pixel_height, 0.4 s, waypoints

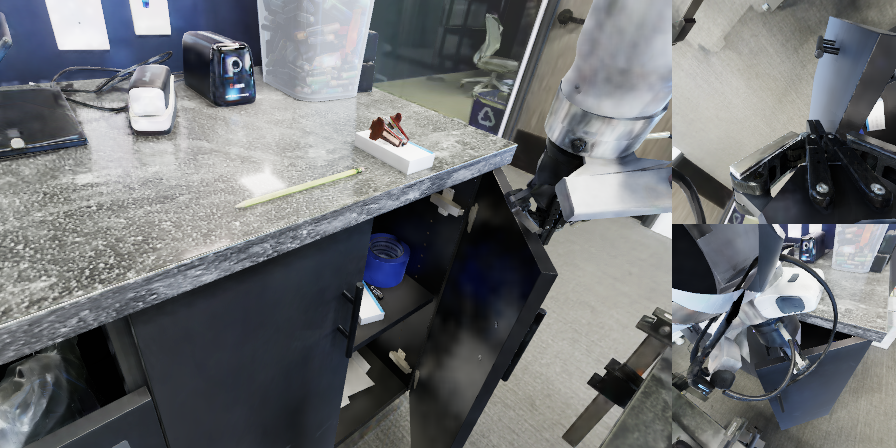R 307 283 425, 19 95 26, -98 20 -2, 0. Camera 612, 5 56 83, 100 -9 0

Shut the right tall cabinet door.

R512234336495454509500
